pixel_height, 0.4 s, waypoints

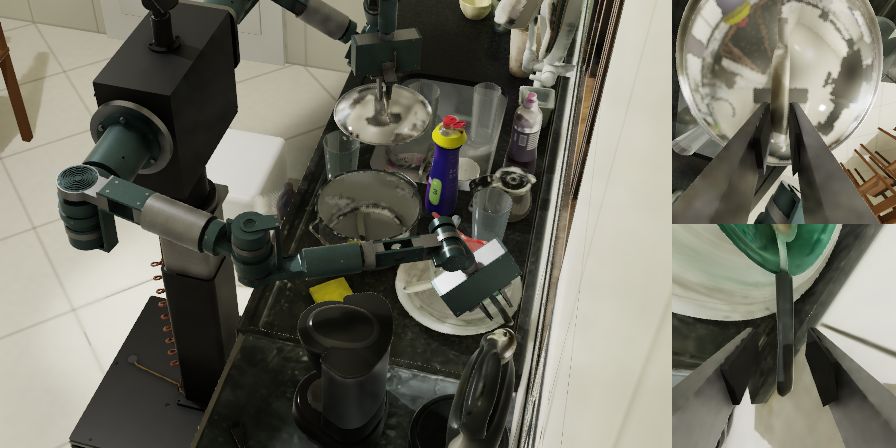R 317 1405 1211, 46 88 12, 82 -47 33, 38. L 112 1304 1776, 0 100 0, -98 0 -21, 13. Base. Head 0 52. Camera 1510, 0 70 72, 100 0 0

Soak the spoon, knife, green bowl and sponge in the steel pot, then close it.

R499310092500500500501 L384093206500500500487 B500500500 E500499
